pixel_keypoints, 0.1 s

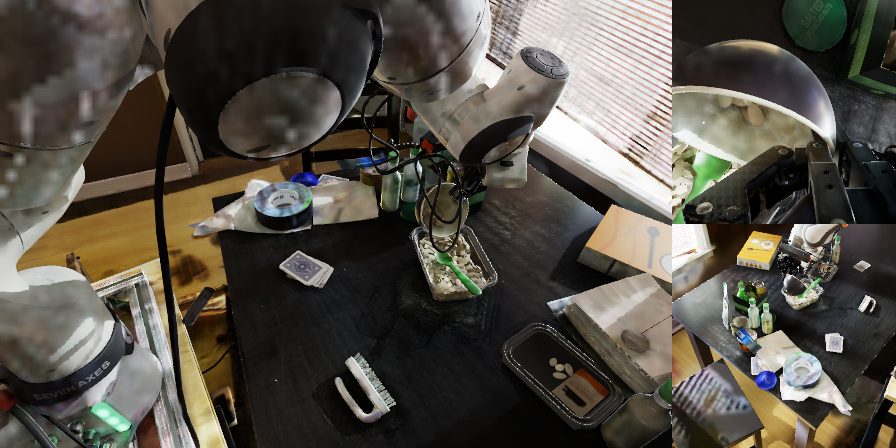R 265 -54 789, -2 46 89, 72 -61 34, 9. Camera 631, -2 -76 -65

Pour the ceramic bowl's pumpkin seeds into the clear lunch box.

R656437475623472493629463487
